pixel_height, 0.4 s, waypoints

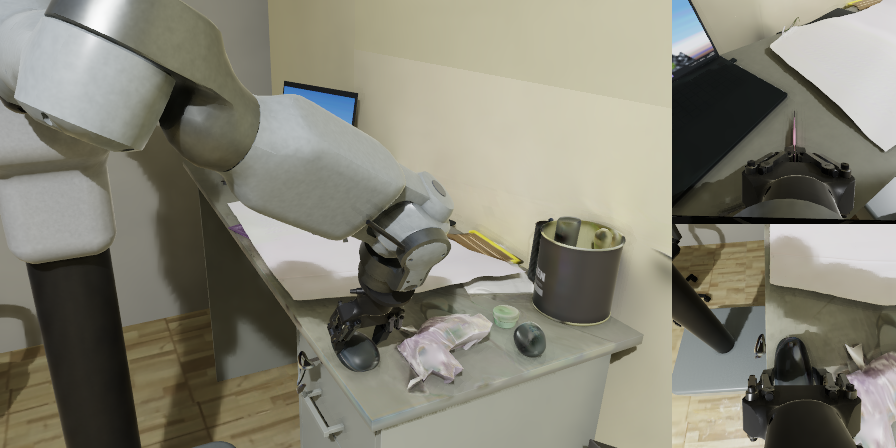R 27 498 753, -18 87 46, 93 1 36, 59. L -261 500 1578, 63 76 -12, -19 0 -98, 3. Camera 516, 0 37 93, 100 1 0

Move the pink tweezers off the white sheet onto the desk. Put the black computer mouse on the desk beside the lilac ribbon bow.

R357346019500500500520 L244183015500500501527
